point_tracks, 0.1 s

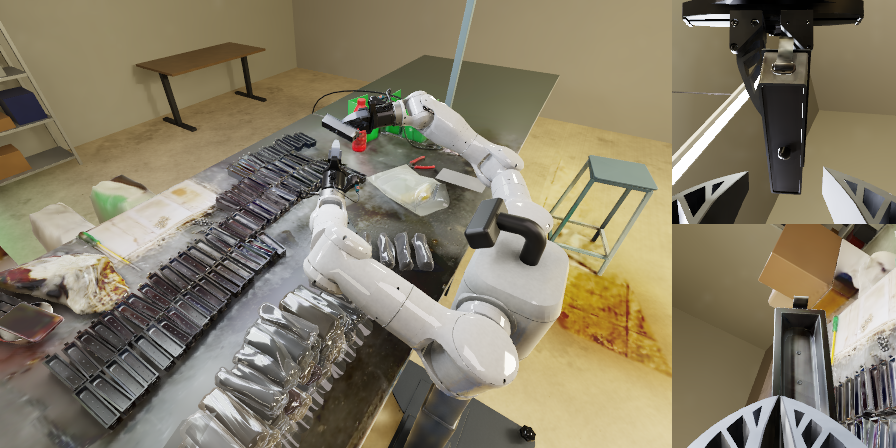R 30 -323 1041, -98 17 -6, 1 36 93, 2. L 1 -244 1023, 8 -94 35, 0 35 94, 50. Camera 819, 0 -76 -65
0: (381.7, 118.1, 1.048)
1: (345.4, 121.6, 1.031)
2: (345.3, 126.1, 1.052)
10: (333.3, 180.6, 0.982)
11: (336.5, 153.0, 1.056)
12: (336.4, 140.4, 0.991)

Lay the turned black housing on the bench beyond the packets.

0: (381.6, 118.2, 1.047)
1: (345.3, 121.8, 1.030)
2: (345.2, 125.9, 1.049)
10: (333.4, 179.4, 0.983)
11: (336.5, 152.0, 1.058)
12: (336.5, 139.2, 0.992)
